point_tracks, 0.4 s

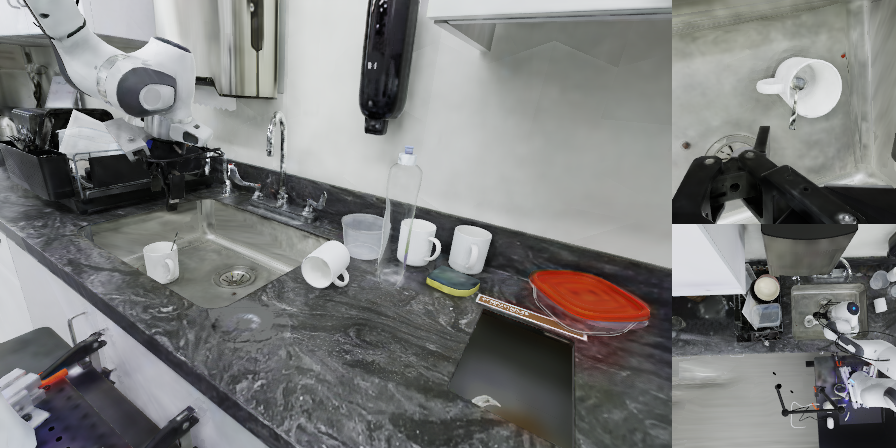R -409 -57 802, -30 82 49, -66 -55 51, 84. Camera 503, 8 -93 -36
0: (165.9, 153.5, 0.742)
1: (172.2, 211.7, 0.775)
2: (154.8, 189.1, 0.828)

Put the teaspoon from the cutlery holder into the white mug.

0: (165.3, 151.3, 0.738)
1: (171.9, 210.2, 0.769)
2: (154.4, 188.0, 0.823)
